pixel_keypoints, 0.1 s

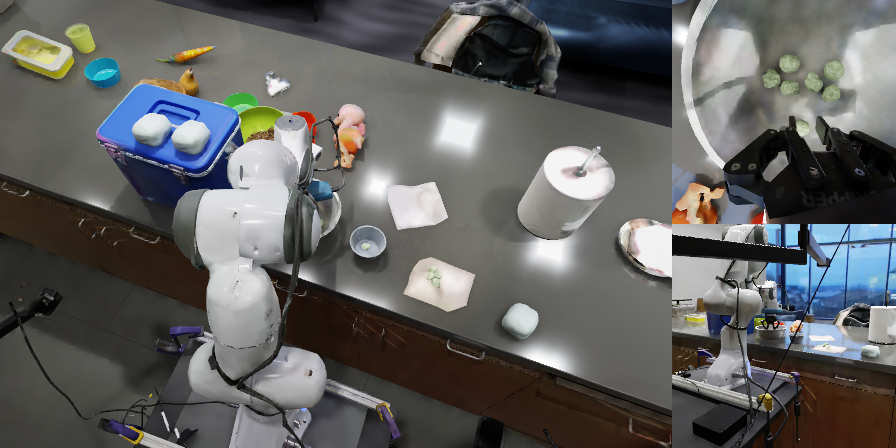R -105 -51 1327, 0 54 84, -97 20 -13, 33. Camera 1141, 0 -52 -86

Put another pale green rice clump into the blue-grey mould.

R463438512476471512455477512
